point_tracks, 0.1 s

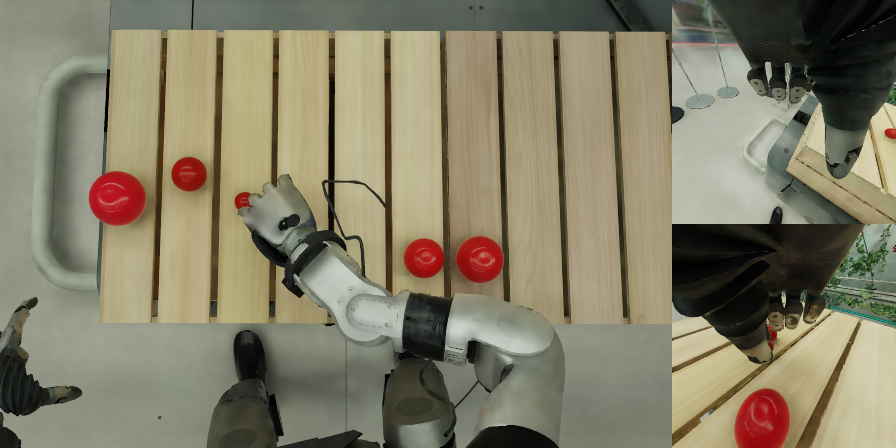R -78 8 797, -1 15 99, 68 73 -11, 17, tips -6 -87 133, -8 -119 137, 3 -89 86, 15 -87 85, 32 -94 83. L -312 145 716, 41 3 91, -47 -85 24, 93, tips -9 50 135, -13 165 126, 9 88 86, 22 90 84, 38 96 78. Camera 1105, 1 -12 -99
0: (261.7, 213.7, 0.679)
1: (262.1, 219.4, 0.799)
2: (282.2, 241.4, 0.795)
3: (-0.006, -0.087, 0.133)
4: (-0.008, -0.119, 0.137)
5: (0.003, -0.089, 0.086)
6: (0.015, -0.087, 0.085)
7: (0.032, -0.094, 0.083)
10: (-54.6, 377.3, 0.607)
11: (31.7, 311.1, 0.729)
12: (69.5, 404.2, 0.703)
13: (-0.009, 0.050, 0.135)
14: (-0.013, 0.165, 0.126)
15: (0.009, 0.088, 0.086)
16: (0.022, 0.090, 0.084)
17: (0.038, 0.096, 0.078)

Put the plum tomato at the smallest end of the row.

0: (229.6, 224.2, 0.675)
1: (236.2, 229.5, 0.795)
2: (254.1, 246.7, 0.793)
4: (-0.008, -0.120, 0.137)
10: (-54.5, 377.4, 0.607)
11: (31.7, 311.1, 0.729)
12: (69.6, 404.2, 0.703)
